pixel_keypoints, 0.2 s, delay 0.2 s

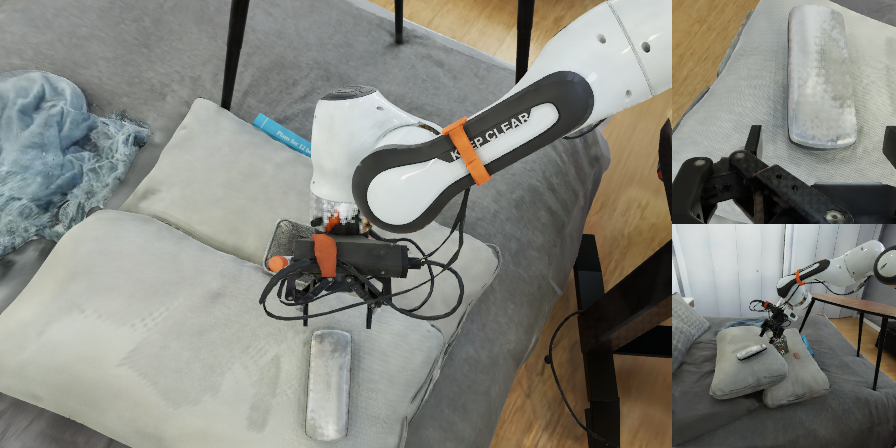R 1 149 872, -4 89 45, -100 -4 1, 88. Camera 682, 0 -45 -89

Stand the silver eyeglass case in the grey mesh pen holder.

R493552524529670494459659516
